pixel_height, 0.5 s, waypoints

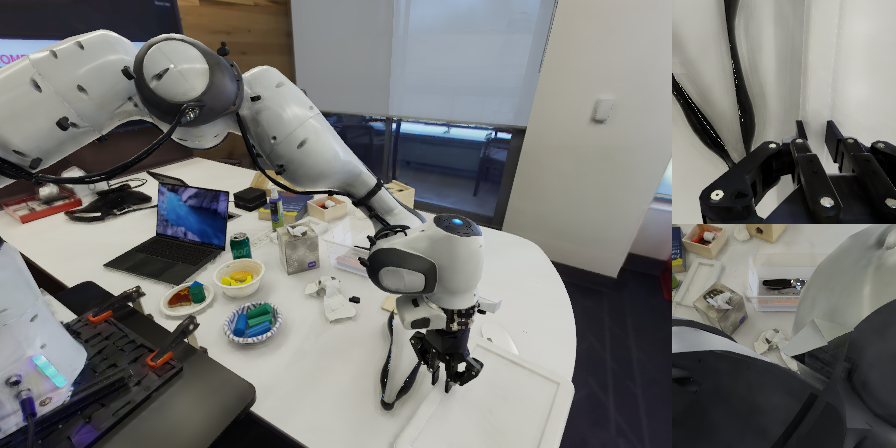R 195 566 429, 6 100 -1, 74 -5 -67, 23. Camera 642, -1 45 89, 100 2 0

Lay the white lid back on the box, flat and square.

R436376098498501503477
